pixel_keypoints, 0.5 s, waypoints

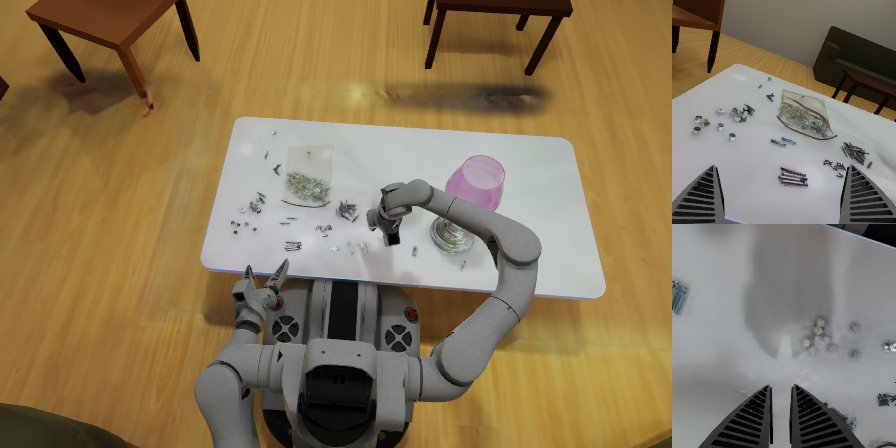R 140 12 1410, -6 21 98, -98 19 -10, 18. L -213 130 1289, 10 -63 77, 95 -18 -27, 119. Camera 1333, 1 -47 -88

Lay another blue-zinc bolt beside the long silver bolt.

R585509515586523509573518516 L423605500452557501414567499
